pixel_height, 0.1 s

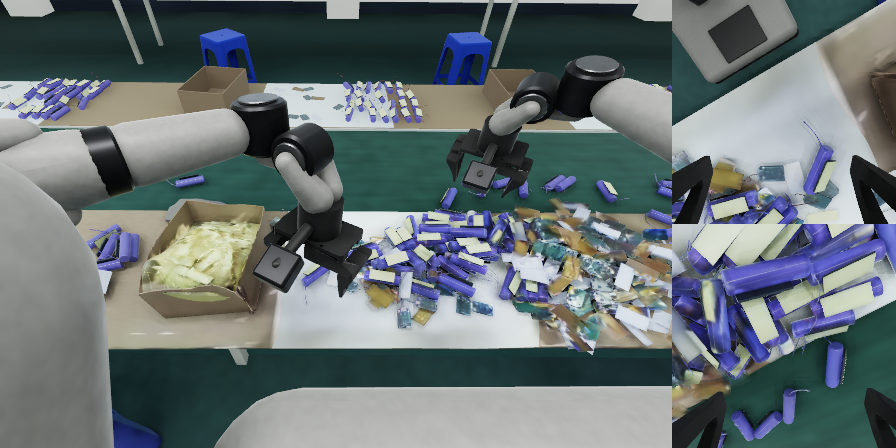R 281 405 505, 6 99 10, -85 0 53, 89. L -28 402 284, -9 99 -15, -87 0 49, 89. Base. Camera 526, 0 72 70, 100 0 0

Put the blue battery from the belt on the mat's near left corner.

R480183120 L315276123500500500500 B510501500
